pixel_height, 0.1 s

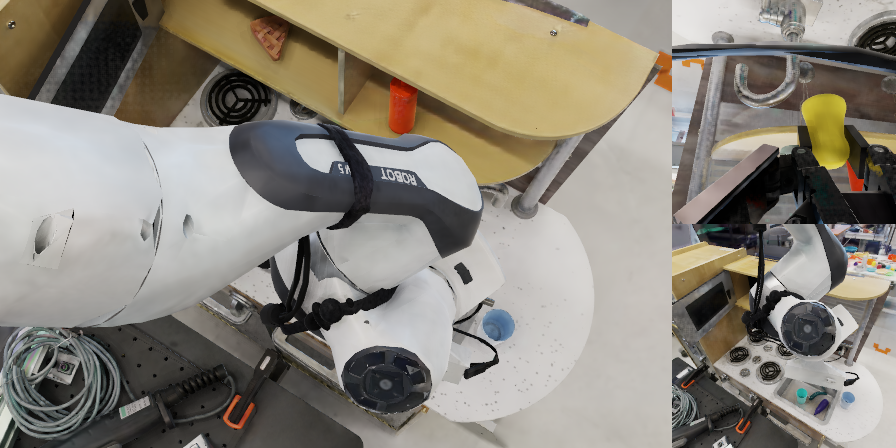R 110 789 294, 20 74 64, -96 1 28, 30. Camera 1078, 0 94 35, 100 0 0

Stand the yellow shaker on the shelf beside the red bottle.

R435185314502514501470
